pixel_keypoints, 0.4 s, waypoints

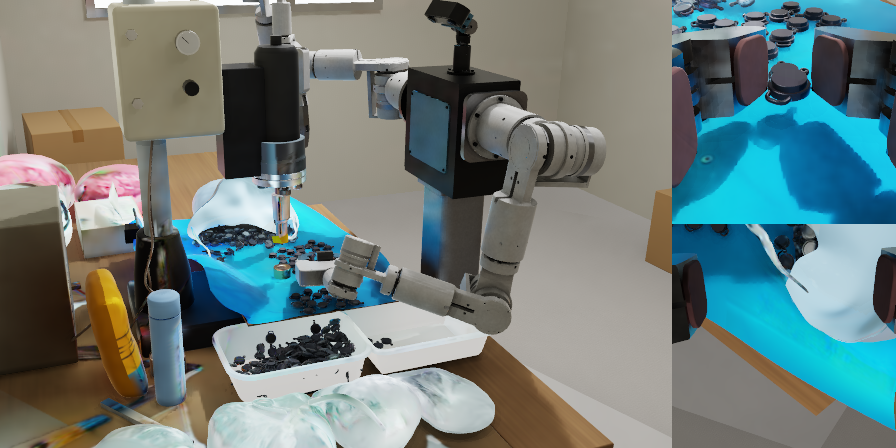R -152 -240 2232, 0 95 32, -88 -15 45, 101. L -50 95 2052, -15 -11 98, 99 -2 15, 29. Camera 831, 0 -94 -34

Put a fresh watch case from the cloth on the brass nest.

R449321500467383500433377500 L477554486479543486464544487
